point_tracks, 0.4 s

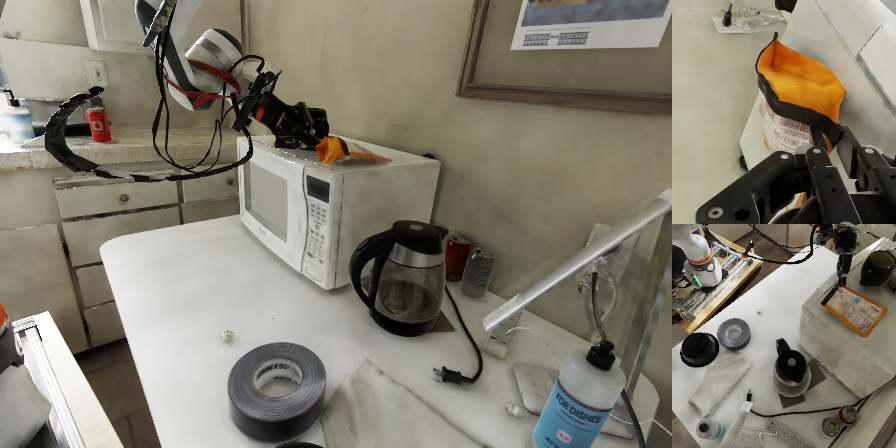R -53 -201 823, 82 58 6, -55 73 40, 17. Camera 483, 7 -92 -39
0: (275.2, 115.0, 0.816)
1: (318.7, 137.4, 0.815)
2: (311.1, 149.7, 0.830)

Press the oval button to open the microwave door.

0: (274.6, 113.4, 0.814)
1: (321.3, 130.9, 0.807)
2: (308.1, 152.5, 0.834)
